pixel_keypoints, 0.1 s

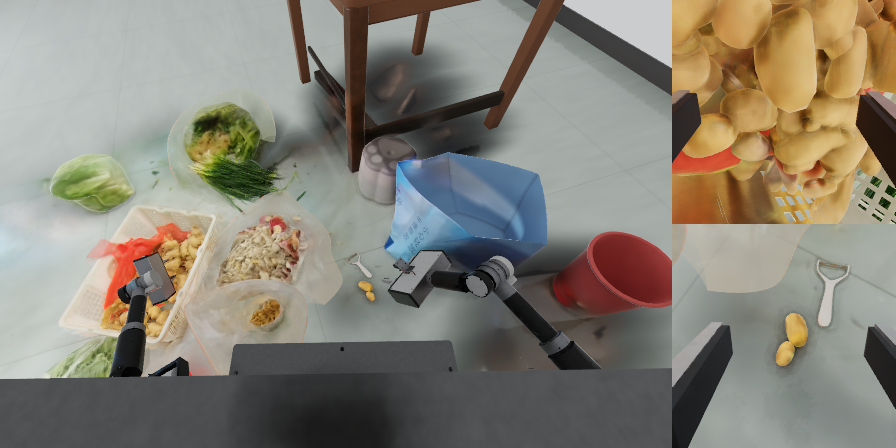R 160 143 845, -44 8 90, 66 -65 38, 50. L -602 163 1052, -19 -8 98, -32 -94 -14, 58. Base. Camera 1083, -3 -53 -85

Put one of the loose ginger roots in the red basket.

R583579500548584502561563498 L321581502332555503338581501 B500500500
